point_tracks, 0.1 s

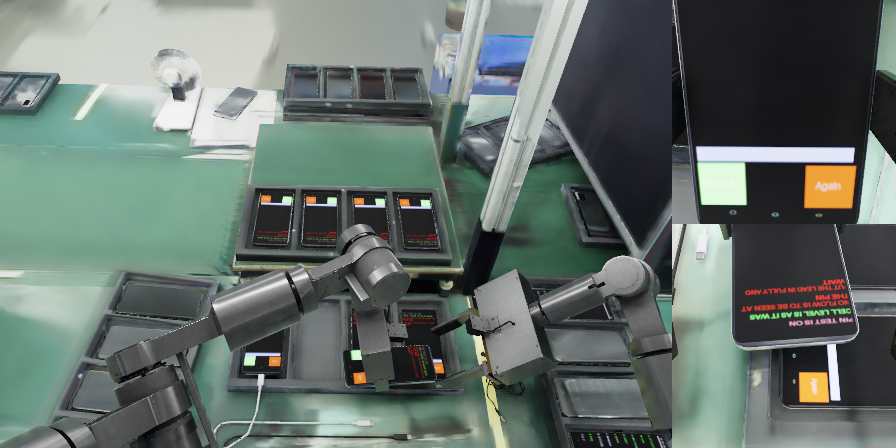R 186 226 941, -73 48 49, 0 -71 70, 94. L 74 247 961, 14 70 70, 9 70 -71, 74. Camera 914, 3 -71 -71
0: (505.8, 328.3, 0.883)
1: (449.2, 385.6, 0.901)
2: (439.9, 327.4, 0.981)
10: (371.6, 325.9, 0.877)
11: (382.3, 388.9, 0.927)
12: (374.5, 342.1, 0.994)

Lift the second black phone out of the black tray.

0: (505.8, 328.3, 0.883)
1: (449.2, 385.7, 0.901)
2: (439.9, 327.3, 0.981)
10: (375.0, 326.5, 0.876)
11: (383.8, 387.2, 0.929)
12: (380.5, 345.8, 0.988)
